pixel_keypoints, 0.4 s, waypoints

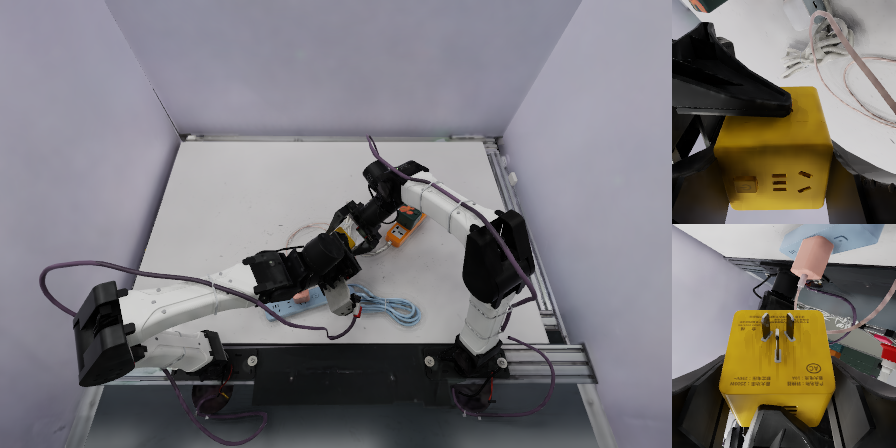R 4 49 769, -67 60 44, 66 75 -2, 60. L 0 54 763, 50 -8 86, -68 58 45, 60. Camera 853, 0 -52 -86

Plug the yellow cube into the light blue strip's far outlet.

R538485500489508500515553500 L471545500495539488506526511
